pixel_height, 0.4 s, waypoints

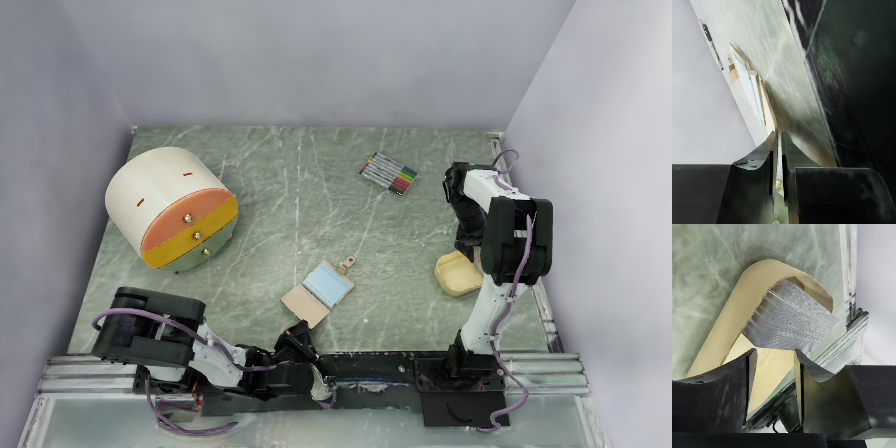R 395 892 457, 53 83 -18, 75 -55 -35, 36. L -36 931 285, 55 52 66, -35 86 -38, 3. Camera 948, 3 85 52, 100 -4 0

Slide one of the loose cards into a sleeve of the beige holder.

R480257053499500500501 L304329011498501503497
